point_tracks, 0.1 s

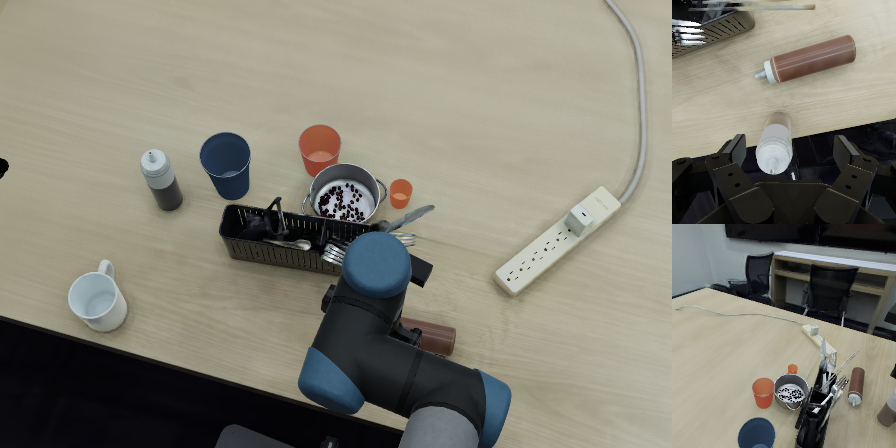R 48 156 1192, 1 39 92, 88 44 -19, 78. Camera 1360, 0 -40 -92
0: (372.5, 309.0, 1.082)
1: (339.3, 318.6, 1.202)
2: (400.6, 350.7, 1.183)

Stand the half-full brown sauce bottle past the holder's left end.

0: (363.9, 316.2, 1.082)
1: (331.6, 324.9, 1.202)
2: (391.6, 359.3, 1.182)
